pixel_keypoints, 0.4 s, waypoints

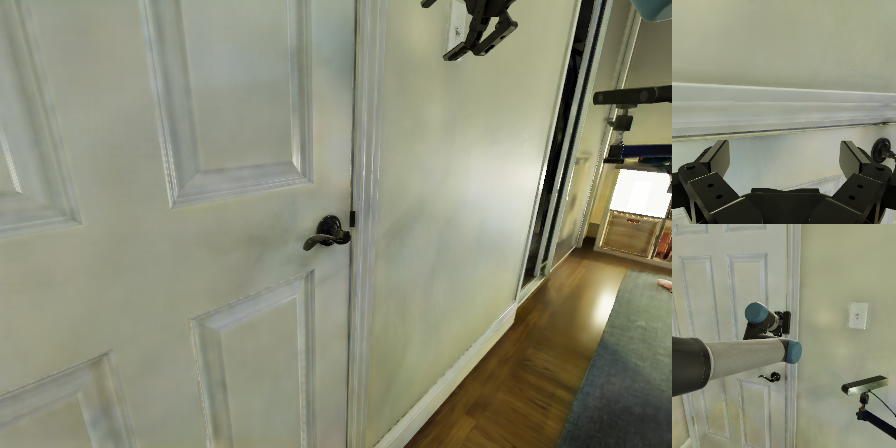R 163 -310 530, -59 24 77, 39 92 1, 85. Camera 357, 1 -95 -32

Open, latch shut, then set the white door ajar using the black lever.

R598292602529294576548381591
